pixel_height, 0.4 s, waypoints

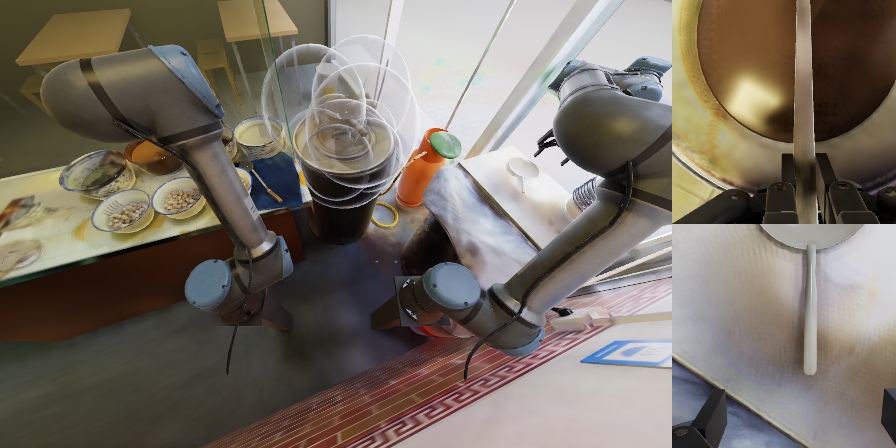R 833 562 621, -4 100 -8, 87 0 -49, 87. L -529 629 785, -6 100 5, 63 0 78, 14. Camera 747, 1 86 50, 100 -2 0

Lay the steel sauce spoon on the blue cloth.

R548161185500500500501 L223134215525528522486
